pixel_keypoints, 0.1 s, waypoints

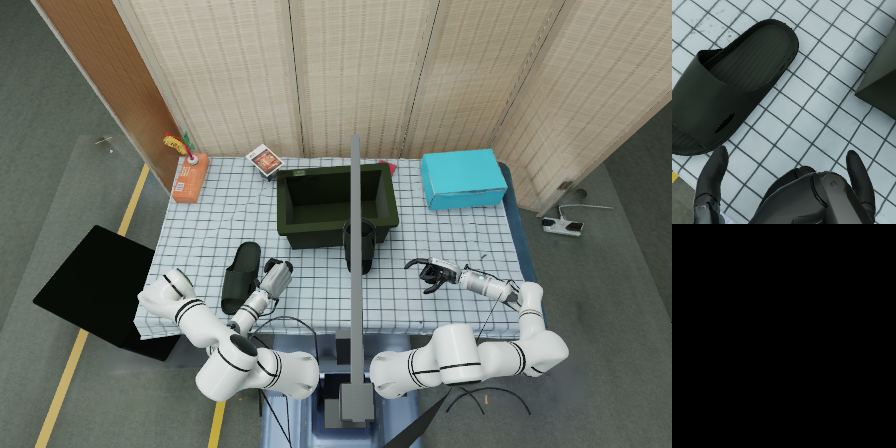R 249 173 1142, -90 13 -43, -41 -59 69, 95, tips -30 71 138, -37 152 143, -34 80 86, -46 80 70, -60 81 55. L -211 153 1204, -23 12 97, 81 -52 26, 97, tips 38 70 137, 47 155 140, 45 79 82, 56 80 65, 68 77 50. Camera 1277, -1 -46 -89

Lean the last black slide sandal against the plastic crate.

R610573499592606496569564503t500501499i500499500 L433572499446555500415591498t500500500i500500500
